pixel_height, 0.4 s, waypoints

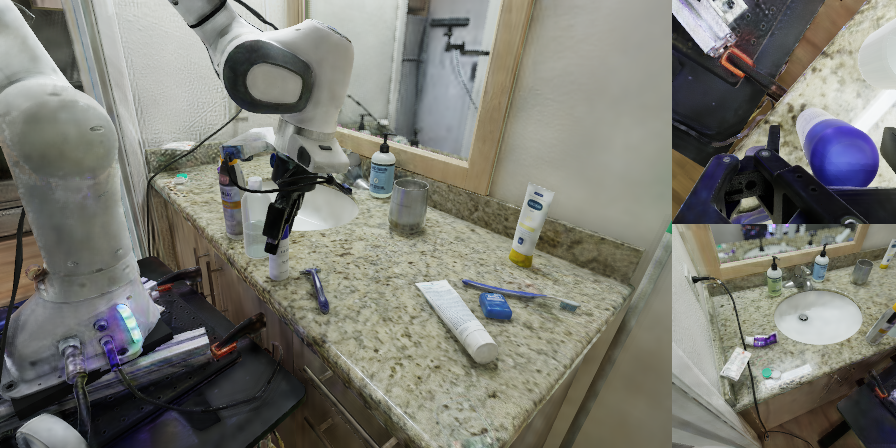R -94 308 562, -26 96 5, 19 0 98, 75. Camera 382, 1 44 90, 100 -3 0

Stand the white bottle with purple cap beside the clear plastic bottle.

R283207139500500500501
